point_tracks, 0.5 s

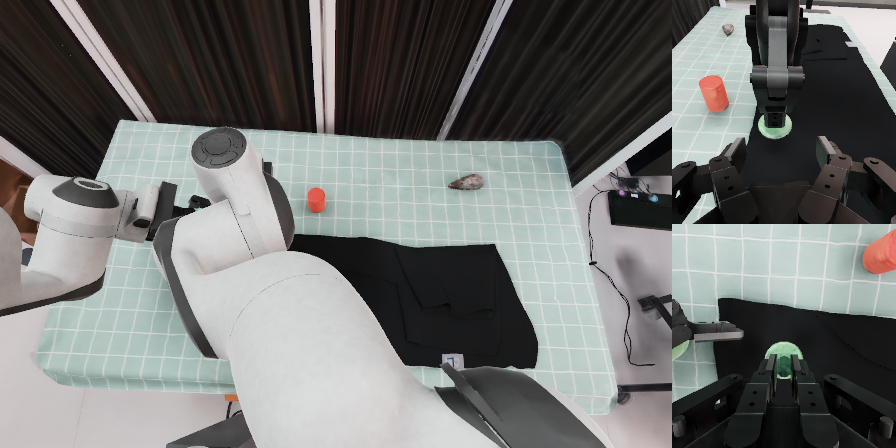R -162 20 792, -5 36 93, 100 -1 5, 12. L -212 28 795, 84 23 50, 0 91 -41, 64. Camera 864, 1 -36 -93
0: (246.3, 211.1, 0.680)
1: (248.0, 234.1, 0.791)
2: (264.1, 234.0, 0.793)
10: (169.6, 224.7, 0.735)
11: (229.2, 257.5, 0.778)
12: (233.7, 219.3, 0.812)

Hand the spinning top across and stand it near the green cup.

0: (247.2, 210.4, 0.677)
1: (254.6, 233.7, 0.789)
2: (264.6, 233.6, 0.789)
10: (169.6, 222.9, 0.727)
11: (231.6, 253.4, 0.769)
12: (234.9, 214.1, 0.799)
